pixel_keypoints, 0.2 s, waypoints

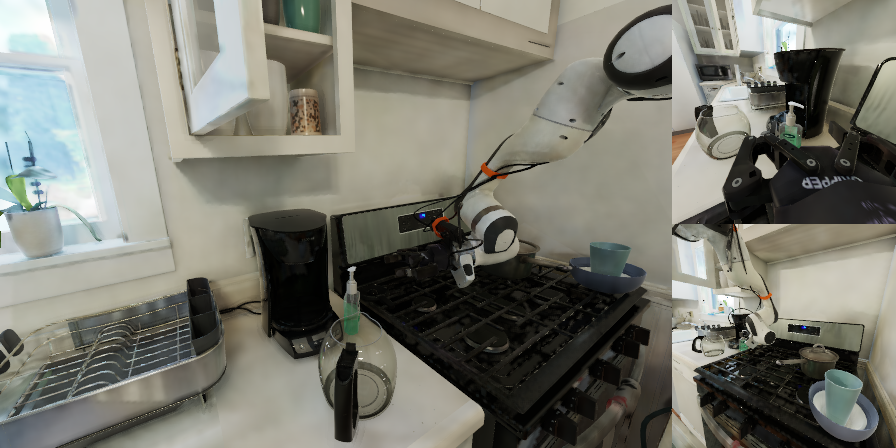R 144 115 730, -98 18 -5, -10 -24 97, 88. Camera 453, -4 -97 -22

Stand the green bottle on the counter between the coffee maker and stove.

R596550496560574494548554485
